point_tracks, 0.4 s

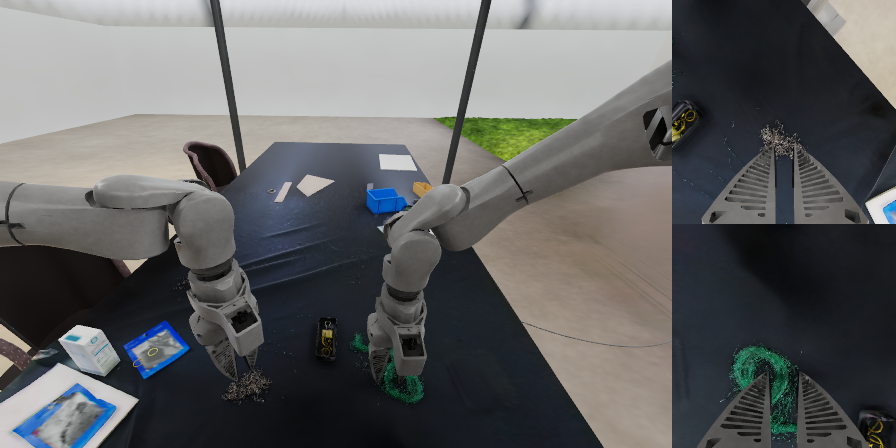R 111 320 573, -1 87 49, -100 1 -3, 35. L -181 274 517, -1 87 50, -73 34 -59, 22. Base. Camera 589, 1 -87 -50
0: (394.8, 337.6, 0.514)
1: (401.3, 375.2, 0.574)
2: (375.4, 375.9, 0.572)
10: (229.4, 324.5, 0.457)
11: (230.8, 374.7, 0.505)
12: (251.5, 360.3, 0.530)
base: (0.000, 0.000, 0.000)

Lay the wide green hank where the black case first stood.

0: (394.4, 336.9, 0.515)
1: (401.0, 374.1, 0.575)
2: (374.8, 374.8, 0.574)
10: (229.4, 324.5, 0.457)
11: (230.9, 374.6, 0.505)
12: (251.3, 360.4, 0.529)
base: (0.000, 0.000, 0.001)
